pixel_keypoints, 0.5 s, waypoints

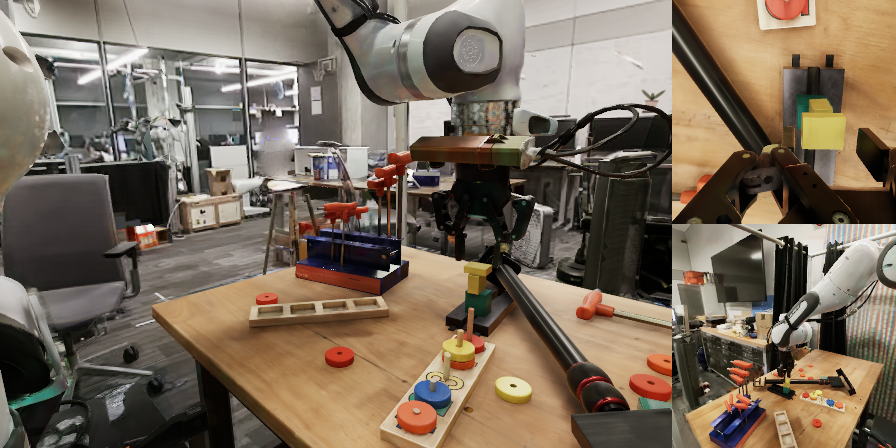R 205 48 597, 3 97 22, -78 -12 62, 46. Camera 277, -2 -98 -21

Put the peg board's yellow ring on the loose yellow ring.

R628459264654628248599601293
